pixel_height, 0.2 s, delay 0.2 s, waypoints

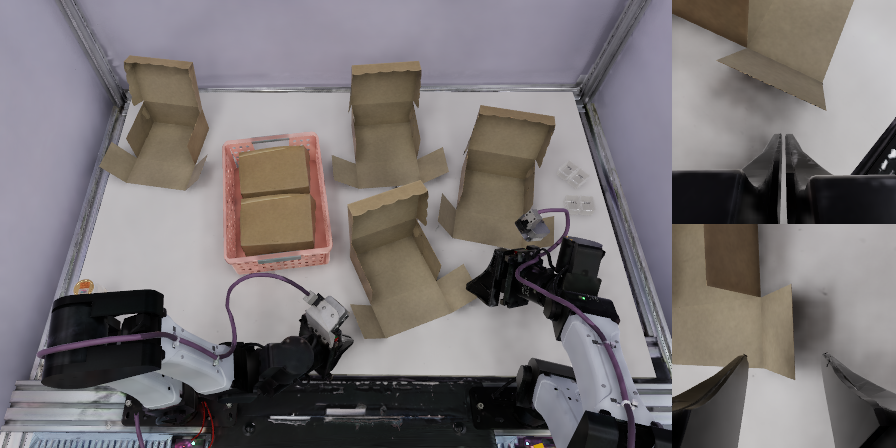R 257 886 385, -52 58 63, 85 43 30, 51. L 1 921 288, 71 39 58, 68 -19 -71, 2. Camera 956, -2 87 50, 100 2 0

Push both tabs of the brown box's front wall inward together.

R482281071501498502501 L348337040501499498501
